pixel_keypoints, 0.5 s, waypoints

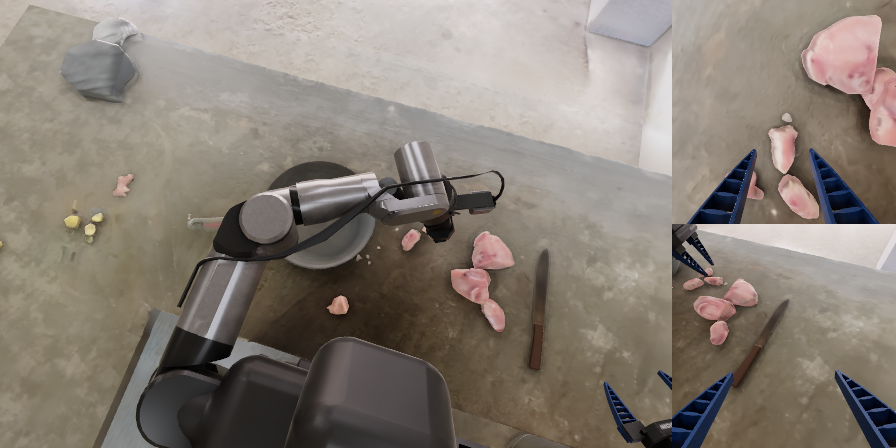R 544 289 718, -15 -57 81, 98 -18 6, 101. L 239 -2 913, 38 22 90, 13 95 -29, 53. Camera 931, 0 -29 -96

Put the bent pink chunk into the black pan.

R854840500768748500828728500 L589490550600522548595493541
